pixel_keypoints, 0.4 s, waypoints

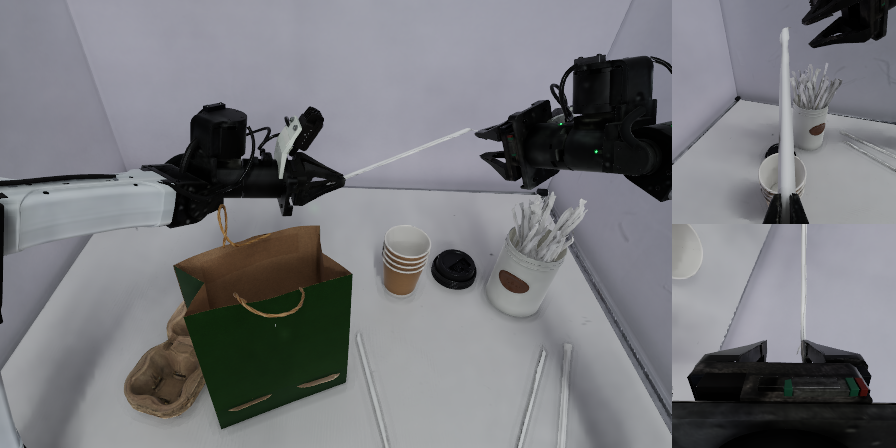R 225 -119 631, -45 -18 87, -33 -87 -36, 31. L 0 -68 655, 95 -2 32, 26 64 -72, 5. Camera 676, 3 -75 -66

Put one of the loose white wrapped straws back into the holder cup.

R715372499645391497639347498 L423432500502440503498429498
